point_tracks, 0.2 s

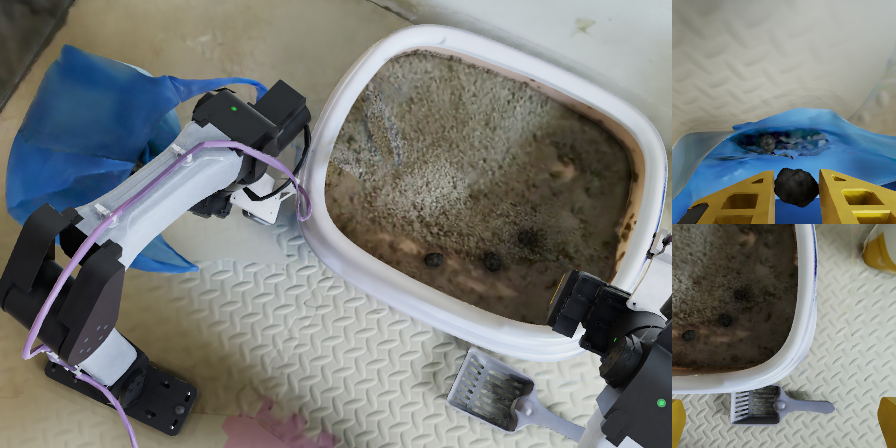R 290 91 838, 18 -17 97, 91 40 -10, 93. L -180 -49 1081, -42 12 90, -25 94 -24, 17. Camera 1136, 0 -26 -97
0: (646.9, 353.1, 0.722)
1: (572.5, 291.9, 0.844)
2: (679.1, 338.1, 0.832)
10: (224.2, 169.8, 0.973)
11: (192.2, 199.3, 1.077)
12: (200.7, 172.6, 1.086)

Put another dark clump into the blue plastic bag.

0: (646.9, 353.3, 0.722)
1: (572.4, 292.0, 0.844)
2: (679.1, 338.2, 0.832)
10: (210.6, 164.4, 0.979)
11: (177.2, 181.5, 1.084)
12: (183.8, 157.3, 1.087)
